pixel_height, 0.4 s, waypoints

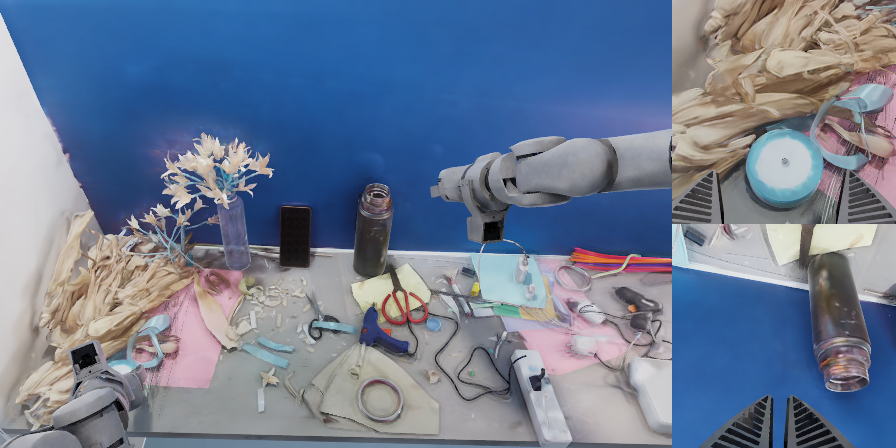R 228 550 725, -14 65 74, -98 1 -20, 10. L -391 798 434, -36 74 58, 85 0 52, 94. Camera 876, 2 66 75, 100 -3 0

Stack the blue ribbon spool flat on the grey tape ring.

R439192326500500500499 L116381030500500501501
